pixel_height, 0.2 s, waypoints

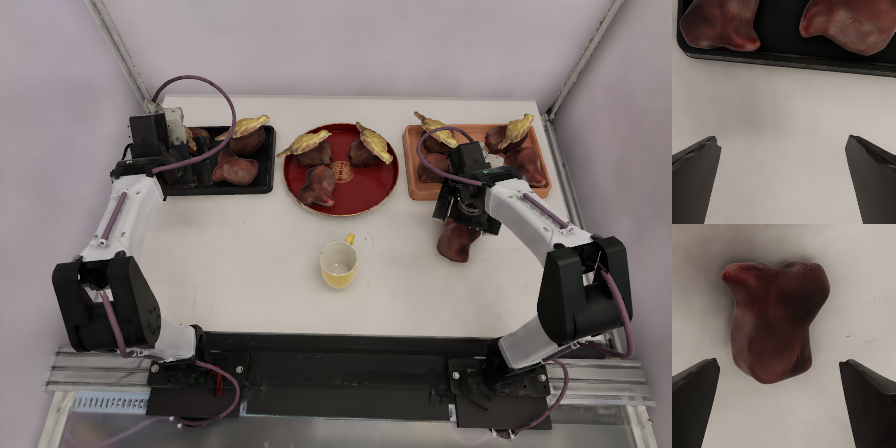R 282 843 485, 24 89 40, 92 -8 -38, 84. L -334 771 564, -9 73 68, 99 0 12, 86. Camera 939, -1 87 50, 100 1 0

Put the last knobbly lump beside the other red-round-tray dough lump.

R461226093496497503499 L186176168500500500501
